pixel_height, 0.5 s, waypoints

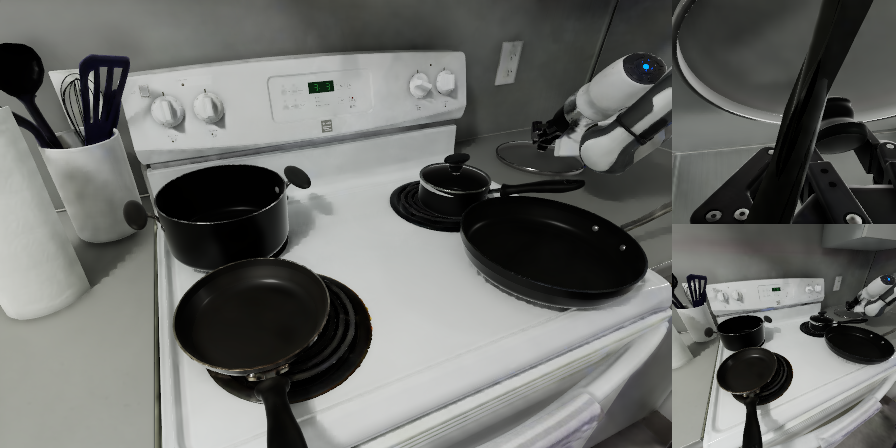R 555 349 962, 2 66 75, -100 0 3, 35. Camera 404, 0 54 84, 100 1 0

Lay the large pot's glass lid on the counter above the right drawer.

R542139055500500500465
